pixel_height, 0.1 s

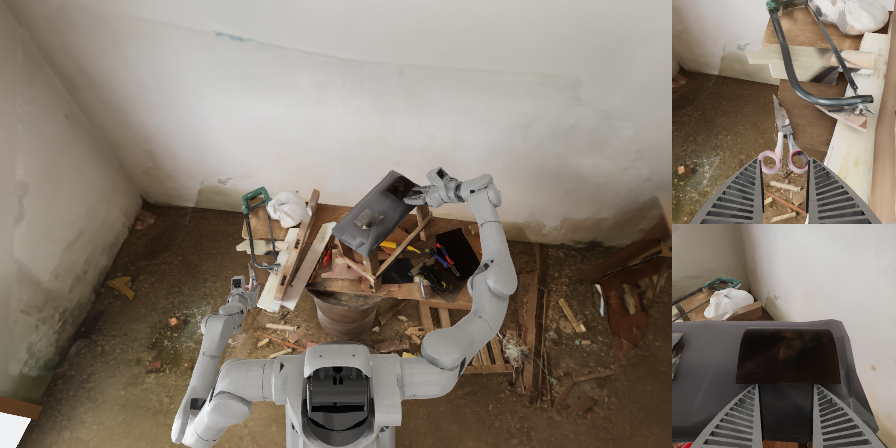R 274 1205 924, -54 70 47, 65 0 76, 49. L -373 1458 652, -7 77 64, 100 0 10, 45. Camera 1531, -1 83 55, 100 1 0

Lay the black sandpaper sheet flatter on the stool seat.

R411196325499501500501 L249289072500500500501
